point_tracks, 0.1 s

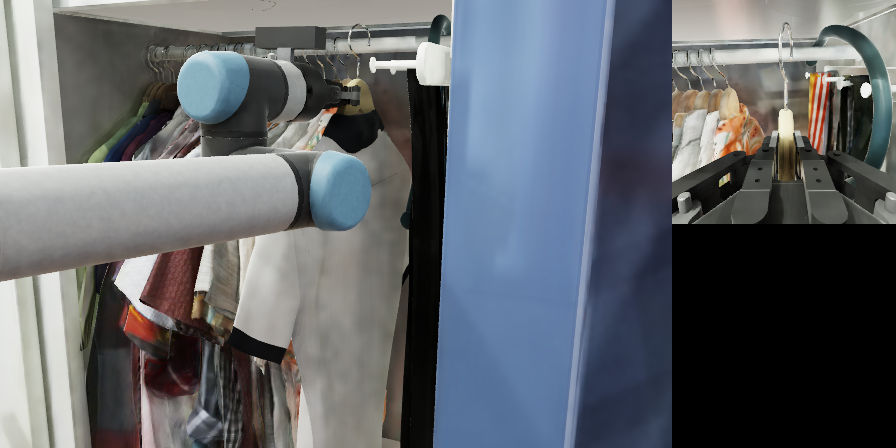R 14 -186 894, 52 -14 84, 85 14 -50, 12. Camera 838, 0 -98 -21
0: (298.6, 92.7, 0.793)
1: (336.2, 95.6, 0.902)
2: (355.0, 96.5, 0.886)

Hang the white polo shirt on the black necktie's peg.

0: (293.5, 95.9, 0.771)
1: (334.9, 98.7, 0.879)
2: (347.1, 99.4, 0.869)
